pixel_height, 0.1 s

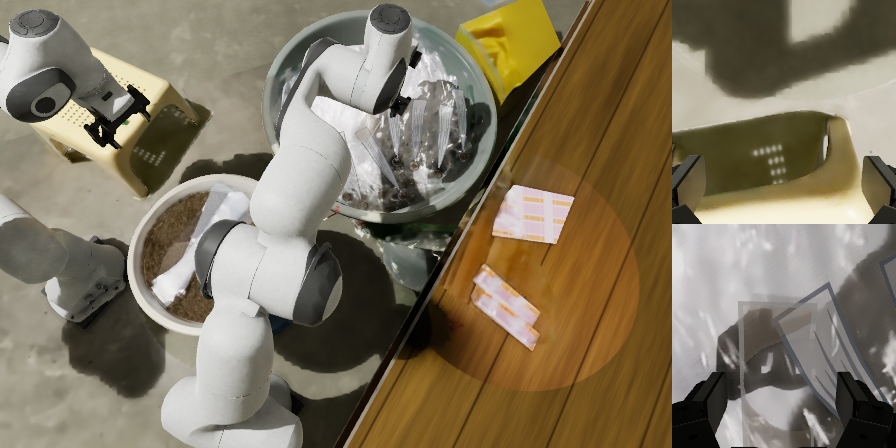R 109 858 596, 6 99 15, 84 3 -54, 60. L -484 830 507, -1 100 1, -60 0 -80, 85. Camera 1136, 0 95 32, 100 0 0

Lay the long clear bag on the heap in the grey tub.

R381106279500500500501
